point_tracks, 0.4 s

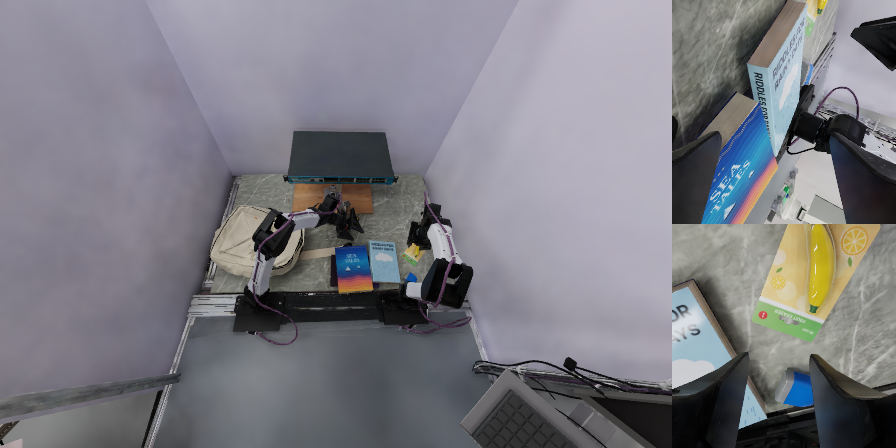R 358 98 970, 9 26 96, 95 26 -16, 44. L 94 46 1000, 86 32 39, 50 -45 -74, 80. Camera 975, 3 -51 -86
0: (423.0, 240.7, 0.855)
1: (407.8, 243.8, 0.975)
2: (422.2, 247.6, 0.965)
10: (333.8, 225.6, 0.953)
11: (362.4, 229.2, 0.963)
12: (350.2, 238.0, 1.037)

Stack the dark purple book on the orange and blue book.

0: (432.3, 243.0, 0.869)
1: (416.1, 243.7, 0.991)
2: (430.3, 248.1, 0.981)
10: (341.4, 222.8, 0.967)
11: (369.5, 230.3, 0.960)
12: (357.6, 237.5, 1.041)
